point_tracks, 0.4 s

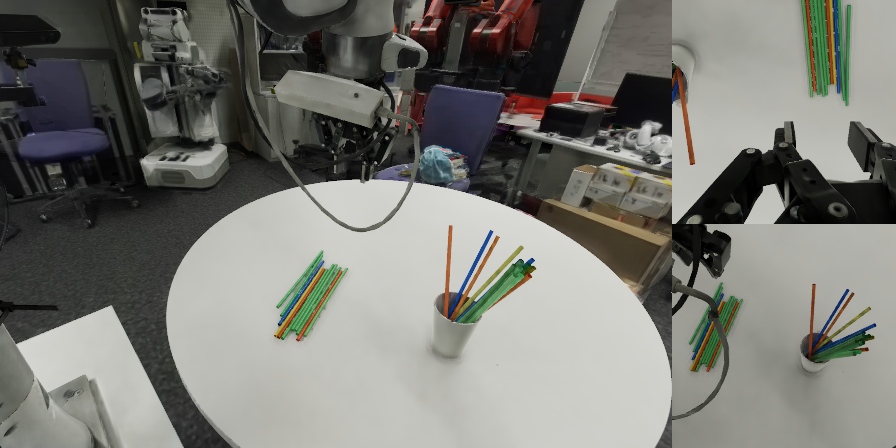R 27 -89 551, 0 71 70, -84 -37 38, 47. Camera 545, 2 -87 -49
0: (354.6, 101.2, 0.467)
1: (369.7, 177.3, 0.538)
2: (335.2, 164.9, 0.564)

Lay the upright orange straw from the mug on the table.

0: (452.2, 147.0, 0.491)
1: (447.1, 202.9, 0.582)
2: (421.7, 199.3, 0.588)
